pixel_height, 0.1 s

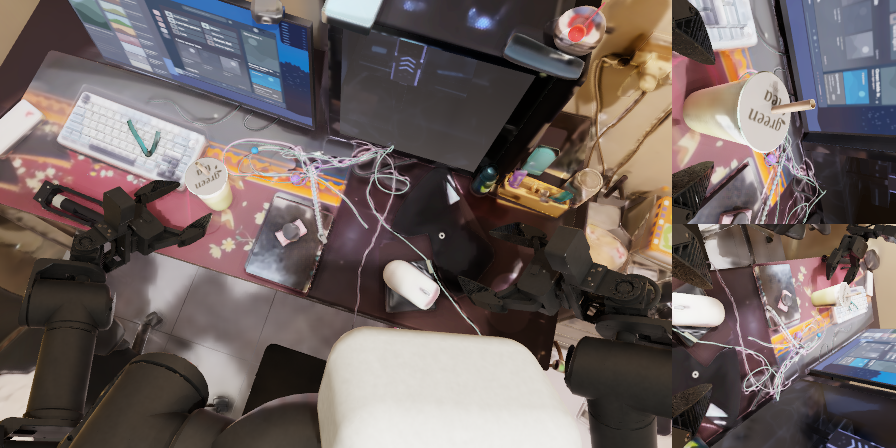R 225 816 214, -61 65 46, 61 0 80, 92. L -282 972 375, 60 47 65, 74 -1 -68, 92. Camera 1052, 0 95 31, 100 0 0

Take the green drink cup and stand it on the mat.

R471254236500500500500 L183203108500500501500
